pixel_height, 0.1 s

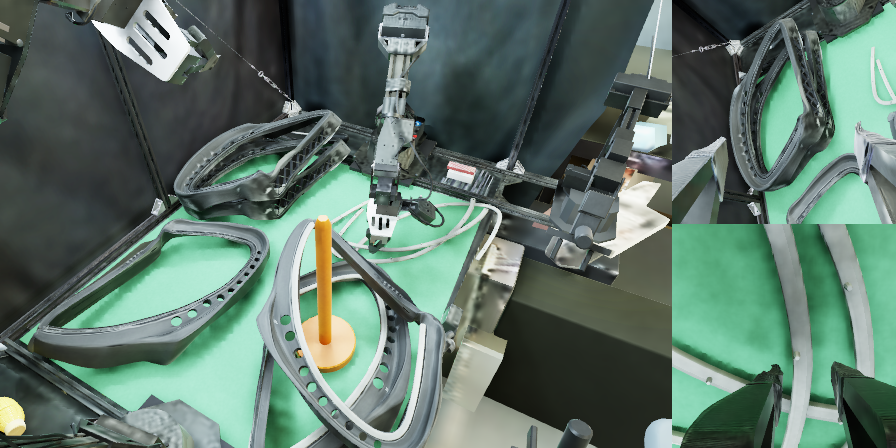R 89 694 677, 0 100 0, -14 0 -99, 23. L -171 175 508, 30 47 83, 69 50 -53, 67. Camera 723, 0 68 73, 100 -1 0

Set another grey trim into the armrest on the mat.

R372247022500500500499 L189038549500500500501
